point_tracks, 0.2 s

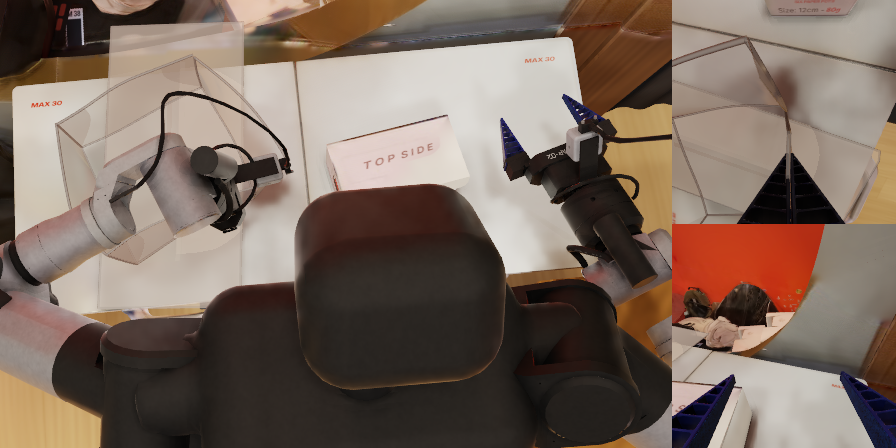R 305 -172 1024, -36 -84 40, 93 -36 7, 103. L -171 -46 1118, 15 1 99, 32 95 -6, 3. Camera 1239, 0 -16 -99
0: (574.4, 175.4, 0.976)
1: (498.5, 125.7, 1.020)
2: (571.8, 97.4, 1.028)
10: (209.3, 192.5, 0.999)
11: (235.9, 203.1, 1.117)
12: (231.6, 189.9, 1.119)

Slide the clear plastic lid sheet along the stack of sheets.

10: (217.9, 203.5, 0.997)
11: (243.7, 213.7, 1.115)
12: (241.7, 202.0, 1.116)
